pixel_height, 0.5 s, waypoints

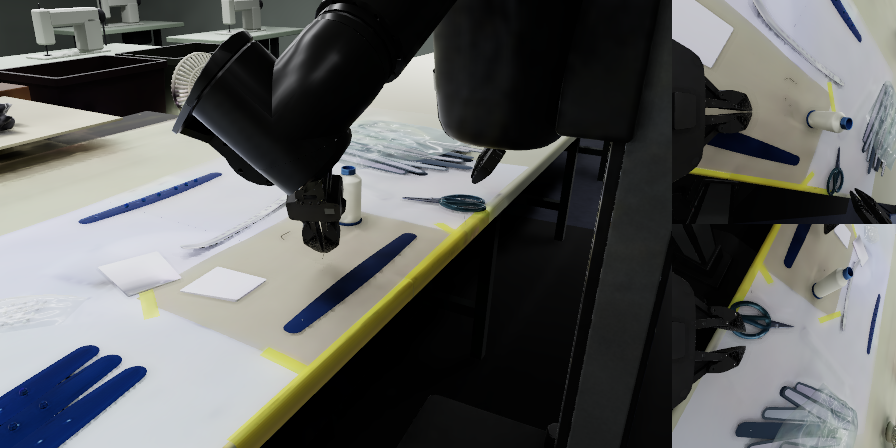R 305 411 1242, -49 87 8, 16 0 99, 26. L -21 426 911, 7 84 53, 99 -2 -11, 0. Camera 461, 0 39 92, 100 0 0

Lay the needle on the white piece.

R476177050500500500499 L249270032499540503499
